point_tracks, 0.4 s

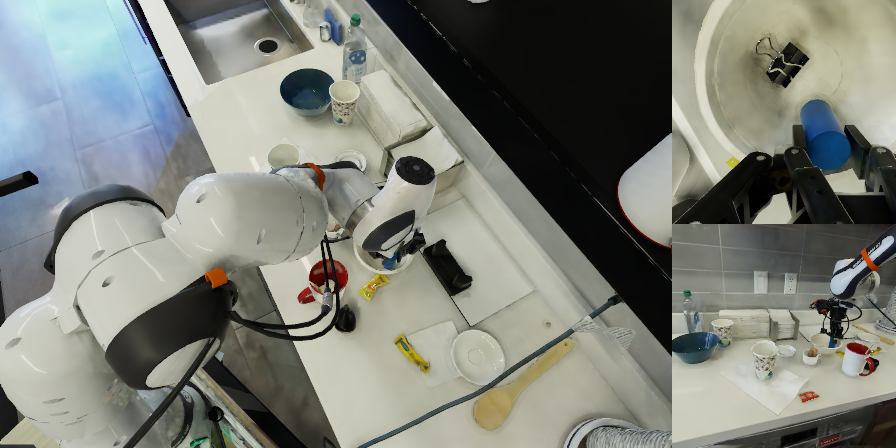R 134 83 932, 0 50 86, 99 -11 7, 30. Camera 927, 0 -45 -89
0: (397.8, 234.2, 0.829)
1: (380.8, 259.1, 0.931)
2: (401.0, 256.7, 0.934)

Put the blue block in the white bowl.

0: (397.4, 233.9, 0.826)
1: (386.4, 257.9, 0.929)
2: (394.5, 256.9, 0.930)
